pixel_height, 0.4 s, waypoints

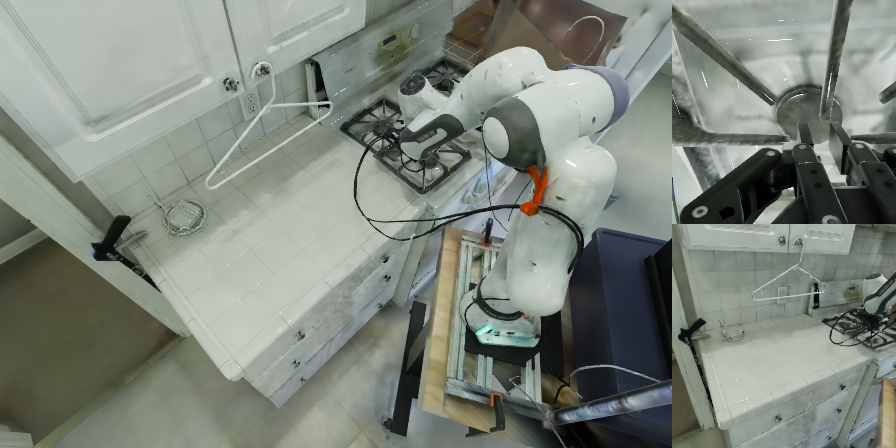R 301 888 882, 31 92 24, -64 2 76, 19. Camera 955, 0 84 55, 100 0 0

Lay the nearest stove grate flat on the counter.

R423145102501500503530
